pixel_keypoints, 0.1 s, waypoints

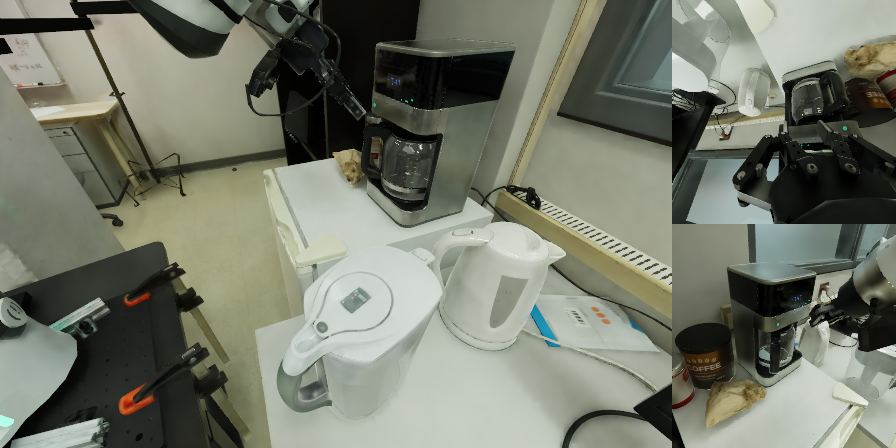R 41 -221 525, 68 57 46, -6 -59 81, 53. Camera 414, -2 -79 -61

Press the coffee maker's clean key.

R453248463503341453501321480
